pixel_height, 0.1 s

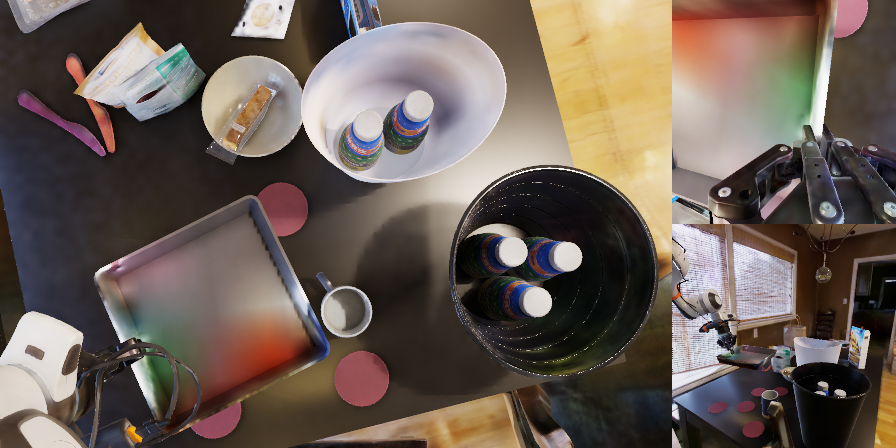R -232 903 -96, 31 94 16, -84 35 -41, 6. Camera 1153, 3 100 8, 100 -3 0

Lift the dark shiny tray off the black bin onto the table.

R081330206500504499494
